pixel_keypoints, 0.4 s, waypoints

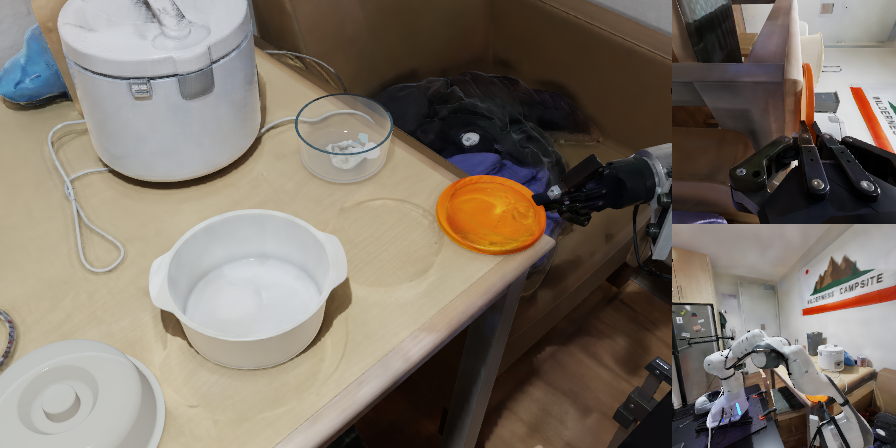R 302 -31 1074, -96 23 -13, -6 -68 -73, 9. Camera 758, 0 -70 -72

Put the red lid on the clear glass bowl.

R772362453694397449696381455
